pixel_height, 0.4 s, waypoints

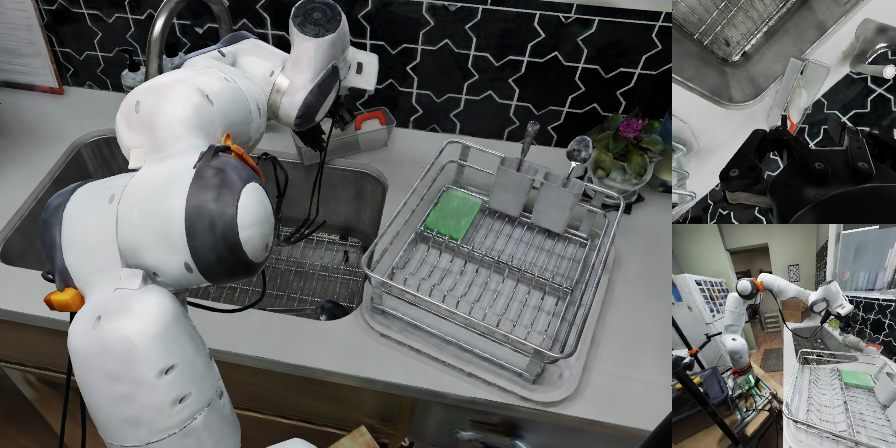R -14 684 928, 3 85 52, -60 -40 69, 58. Camera 848, 0 73 68, 100 0 0

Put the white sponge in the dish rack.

R330117147493502498499
